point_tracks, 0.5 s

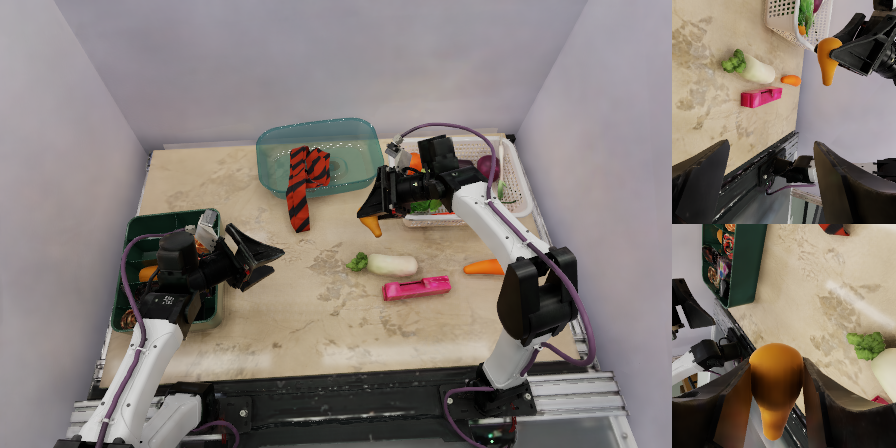R 68 -25 890, -83 12 54, 56 14 82, 39. L -134 75 825, 68 -34 65, 40 -57 -72, 70. Camera 961, -1 -51 -86
0: (417.5, 204.8, 0.824)
1: (359.9, 210.5, 0.865)
2: (373.0, 214.7, 0.914)
10: (220.7, 286.1, 0.748)
11: (277.6, 248.9, 0.793)
12: (265.3, 270.8, 0.858)

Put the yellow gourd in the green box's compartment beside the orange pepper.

0: (395.3, 214.7, 0.796)
1: (336.4, 210.0, 0.829)
2: (345.1, 217.5, 0.869)
10: (246.0, 290.1, 0.744)
11: (297.3, 243.9, 0.767)
12: (292.1, 264.6, 0.840)
